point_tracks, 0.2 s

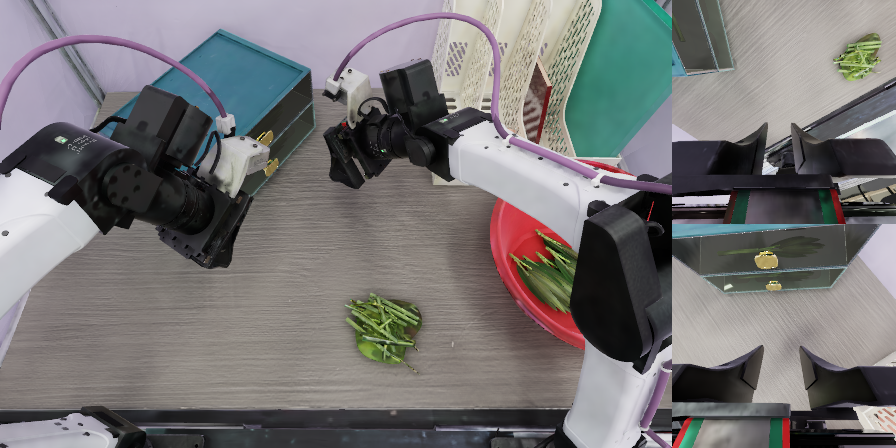R 15 -105 712, -66 -7 74, 58 -68 45, 59. L -162 34 573, 26 21 94, 82 47 -33, 34. Camera 707, -2 -50 -86
0: (399.9, 158.9, 0.622)
1: (331.1, 176.7, 0.694)
2: (357.7, 147.9, 0.730)
10: (159.5, 232.3, 0.460)
11: (231.7, 259.1, 0.564)
12: (203.0, 239.7, 0.582)

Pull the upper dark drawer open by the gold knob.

0: (376.2, 149.6, 0.627)
1: (309.4, 163.9, 0.698)
2: (337.9, 134.6, 0.731)
10: (151.7, 231.2, 0.453)
11: (225.7, 254.1, 0.560)
12: (195.9, 234.9, 0.576)
